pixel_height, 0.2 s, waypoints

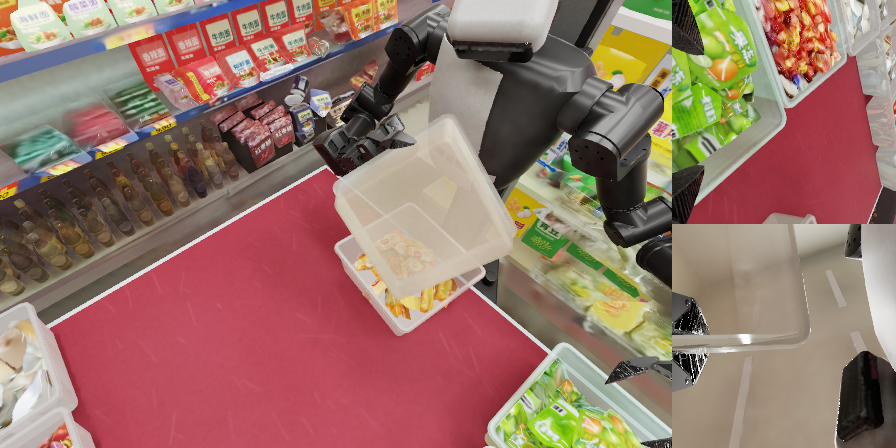R 153 455 545, 41 -66 -63, -60 -72 36, 4. L 514 715 116, -80 58 -14, -18 -1 98, 92. Camera 928, 0 79 61, 100 0 0

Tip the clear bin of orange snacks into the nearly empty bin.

R411144472498500499496
